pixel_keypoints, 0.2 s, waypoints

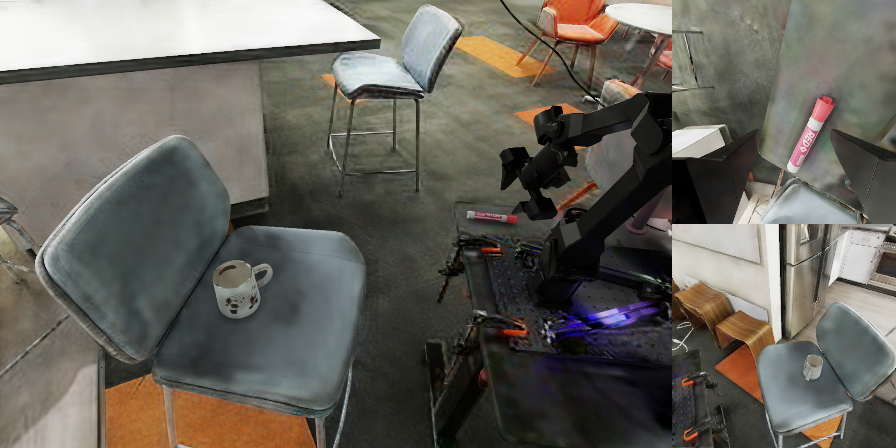R 425 -61 935, -16 48 86, 18 87 -45, 67. Camera 762, 5 -74 -67

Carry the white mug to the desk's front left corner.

R699423484659426489676483505
